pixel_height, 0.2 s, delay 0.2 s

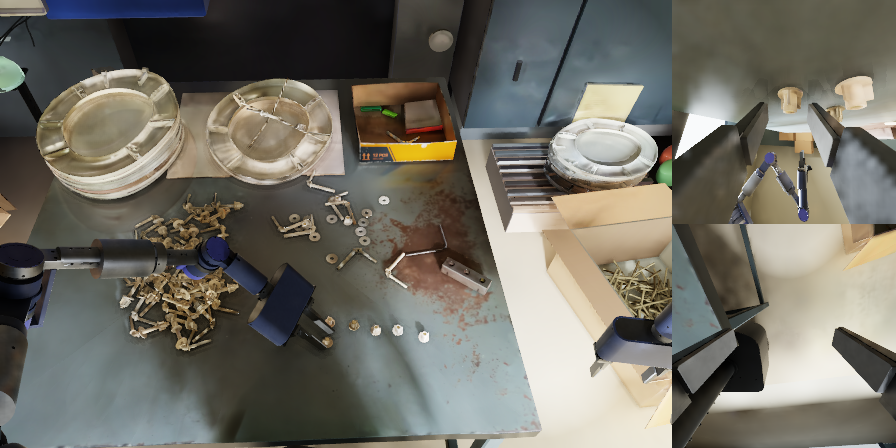R 549 968 420, -1 100 1, 99 1 -13, 90. L -26 1059 544, 71 64 -30, 38 1 92, 36. Camera 1086, 0 77 63, 100 0 0

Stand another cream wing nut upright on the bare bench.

R621374117500500500500 L317314058526508499499
